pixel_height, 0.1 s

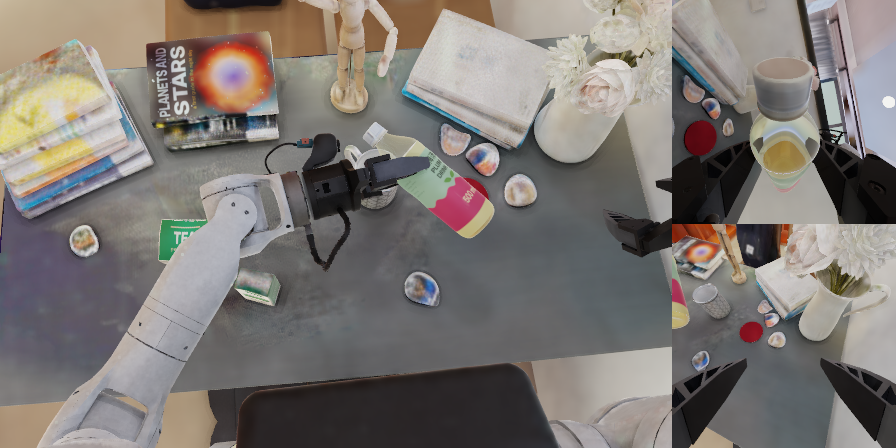R 412 654 207, -28 81 52, 88 0 47, 89. L 113 661 262, 96 4 28, 9 -98 -18, 62. Camera 877, 0 96 26, 100 0 0

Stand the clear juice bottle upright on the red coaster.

R638205223500500500499 L422168211487500496459
